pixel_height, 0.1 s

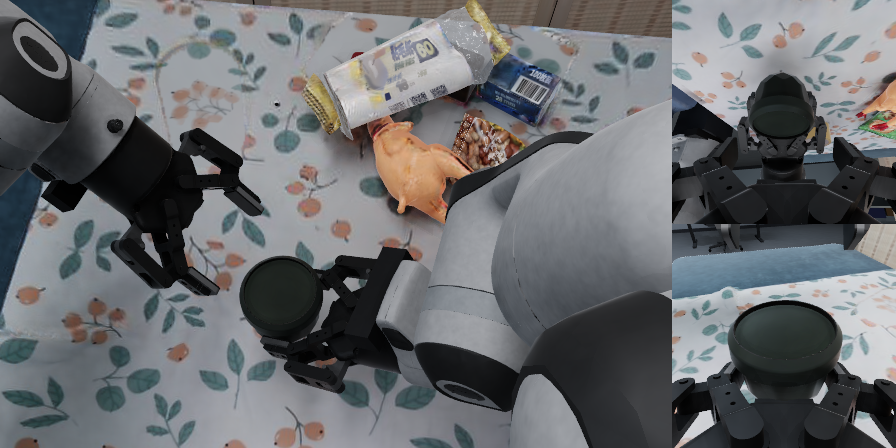R -47 803 322, -81 47 35, 40 0 92, 69. L -99 713 350, 65 70 -29, 40 1 91, 85. Camera 886, 0 88 47, 100 0 0

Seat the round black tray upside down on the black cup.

R289316065496500491460 L235256160507500516501
